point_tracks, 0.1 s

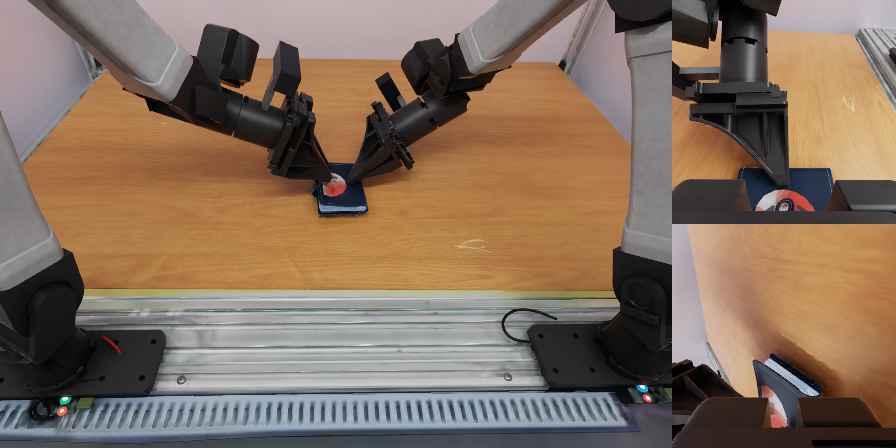R 29 -72 620, -83 47 30, 54 55 64, 0. L -19 -78 604, 89 24 38, 11 70 -70, 16. Camera 425, 2 -70 -71
0: (423.3, 136.2, 0.584)
1: (351.2, 173.6, 0.614)
2: (357.8, 181.5, 0.626)
10: (245.9, 148.1, 0.558)
11: (324.3, 179.9, 0.591)
12: (322.2, 165.4, 0.617)

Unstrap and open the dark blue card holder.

0: (425.5, 140.6, 0.589)
1: (355.9, 179.7, 0.625)
2: (362.9, 187.1, 0.637)
10: (245.9, 148.1, 0.557)
11: (323.9, 176.5, 0.597)
12: (322.6, 168.5, 0.611)
